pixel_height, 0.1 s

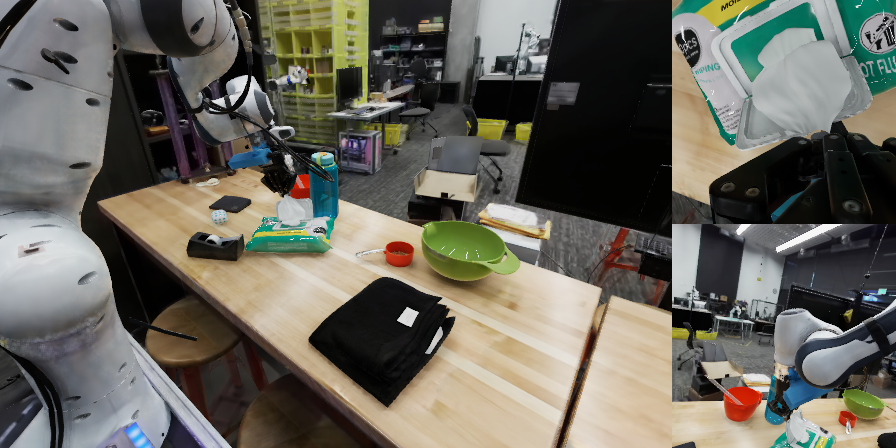R -151 396 910, 28 96 -4, -82 26 50, 0. Camera 497, -1 47 88, 100 2 0

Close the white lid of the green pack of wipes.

R283209097502498503500
